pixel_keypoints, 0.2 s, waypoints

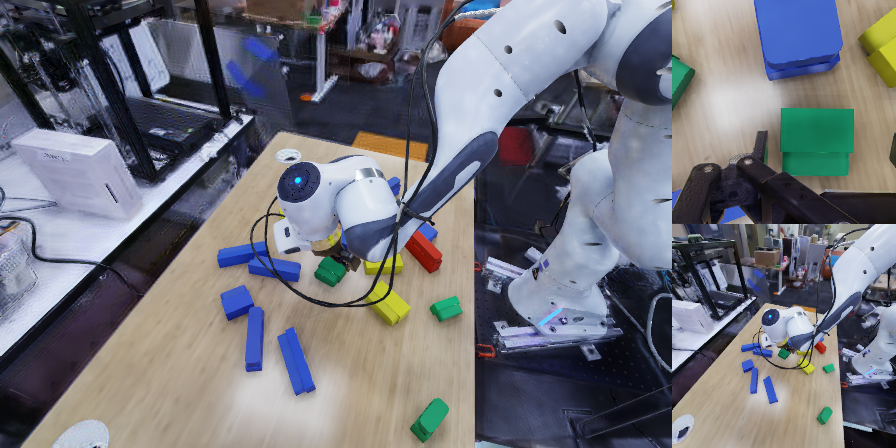R -7 85 787, 15 43 89, 85 40 -34, 87. Camera 693, 5 -69 -72

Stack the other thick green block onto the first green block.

R483530509475541509512571510
